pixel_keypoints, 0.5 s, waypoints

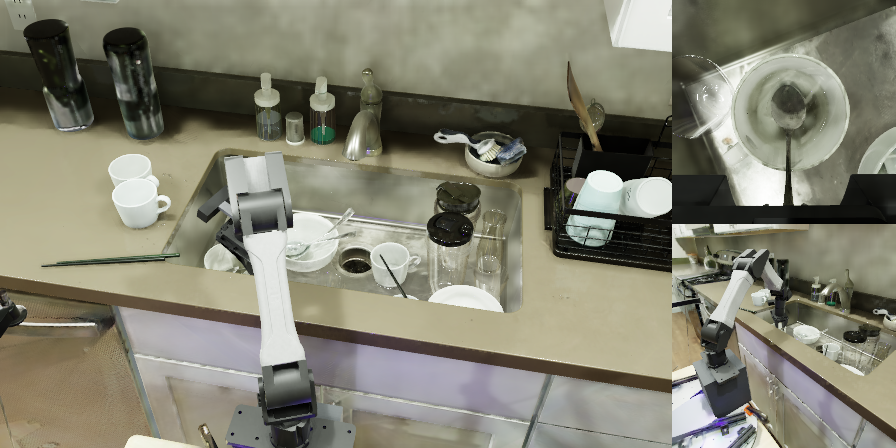R -170 95 1482, -25 59 77, 53 -58 62, 28. Camera 993, 0 -73 -68

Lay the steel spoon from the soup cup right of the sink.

R431521507416577507427560505
